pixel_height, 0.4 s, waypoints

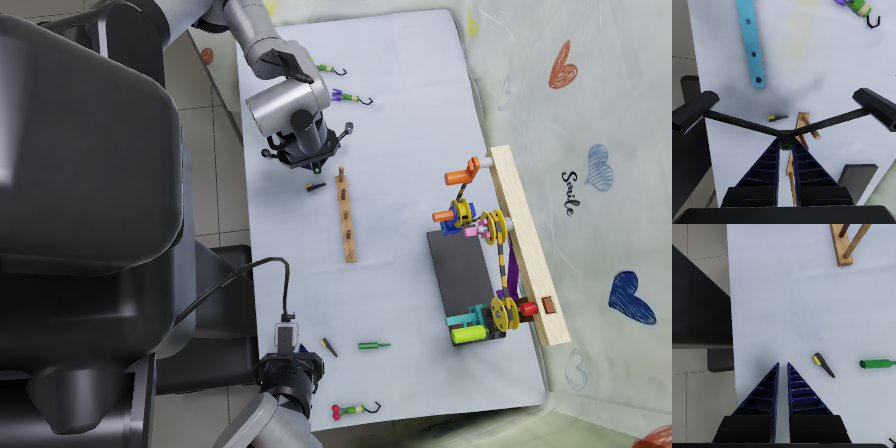R -85 932 -5, -1 87 49, 100 0 2, 13. L -48 862 379, 8 99 10, 95 -10 28, 18. Camera 970, 0 96 27, 100 0 0

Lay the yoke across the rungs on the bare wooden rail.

R297347038501500500501 L315181120499561505485
